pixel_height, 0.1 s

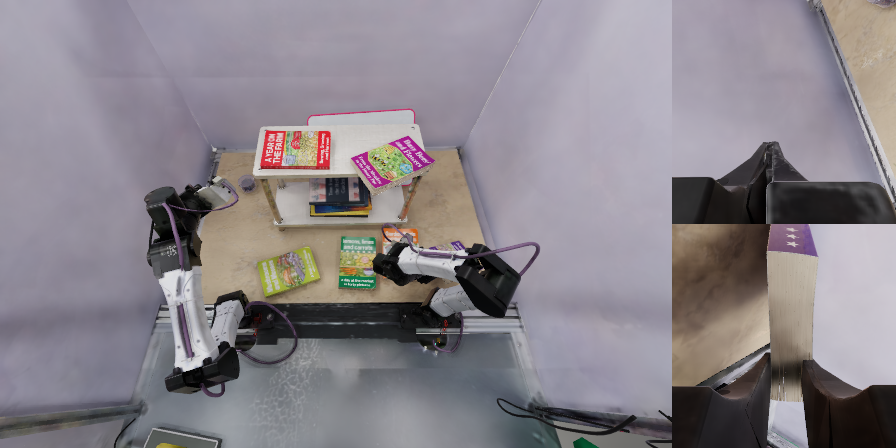R 335 853 311, 74 50 45, 44 -87 23, 20. L -405 599 422, -22 37 90, 50 84 -22, 0. Camera 952, -1 87 49, 100 1 0

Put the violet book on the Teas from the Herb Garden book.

R442260126500500500480 L186197354500500500500
